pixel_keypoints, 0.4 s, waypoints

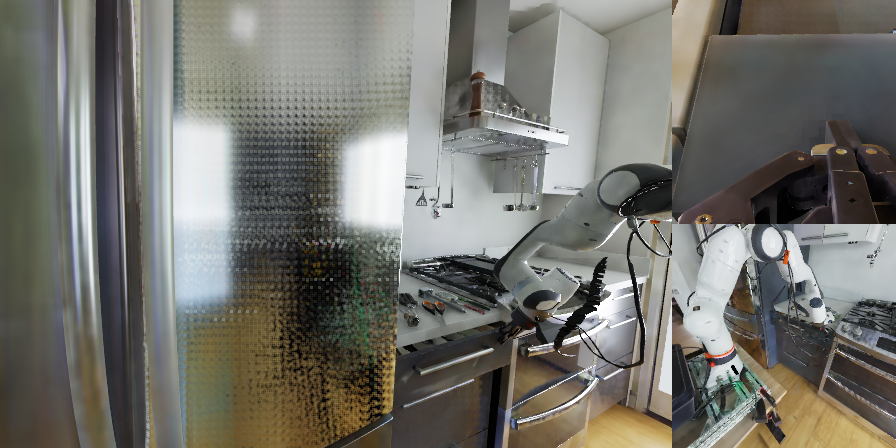R 613 430 994, -25 81 53, -91 0 -42, 1. Camera 429, 3 -100 -9

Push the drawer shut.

R671639539653668537652668542
